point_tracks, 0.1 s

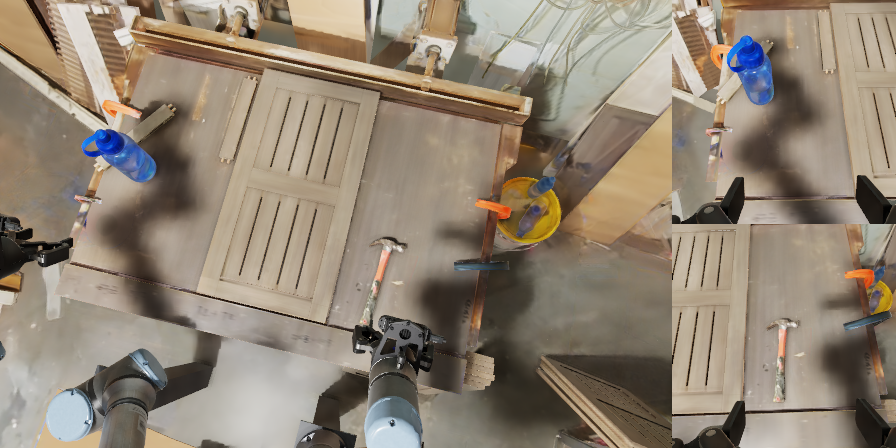R 114 209 885, 12 -23 96, 97 24 -6, 88. L -592 27 924, 12 -25 96, 97 22 -7, 88. Camera 1336, 0 -23 -97
0: (392.9, 360.7, 0.769)
1: (366.6, 321.9, 0.889)
2: (419.2, 335.7, 0.882)
10: (3.4, 255.6, 0.809)
11: (76.1, 242.8, 0.920)
12: (28.1, 231.3, 0.927)

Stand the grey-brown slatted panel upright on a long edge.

0: (391.4, 354.0, 0.769)
1: (364.8, 317.3, 0.888)
2: (417.8, 329.5, 0.881)
